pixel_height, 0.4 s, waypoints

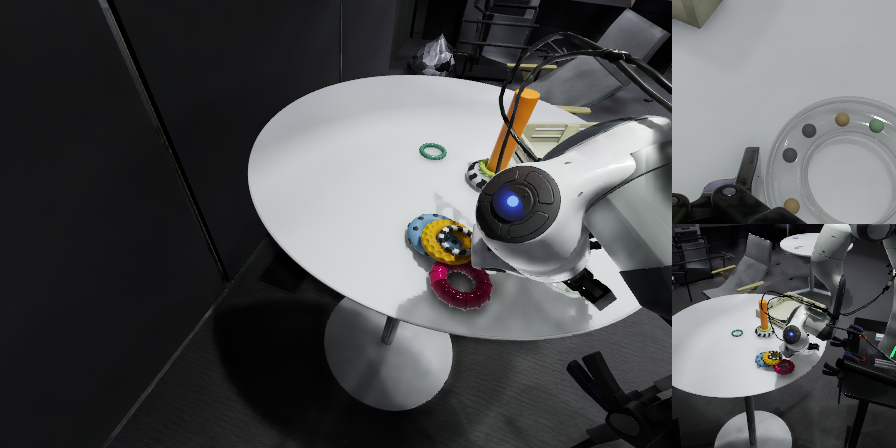R 379 430 310, 65 70 30, 43 -2 -90, 88. Camera 439, 1 72 69, 100 -1 0

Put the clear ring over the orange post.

R568273007501503501500
